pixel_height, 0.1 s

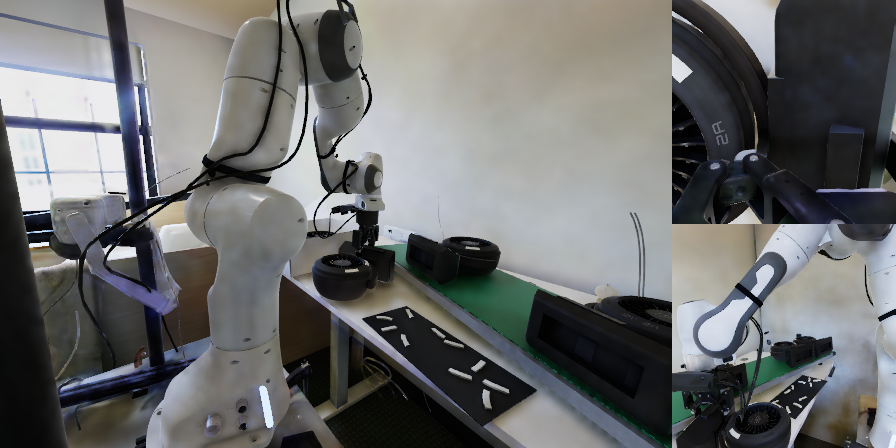R 105 293 911, -3 100 0, 58 2 82, 78. Camera 381, 0 20 98, 100 -1 0

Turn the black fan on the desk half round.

R366257081500501497487
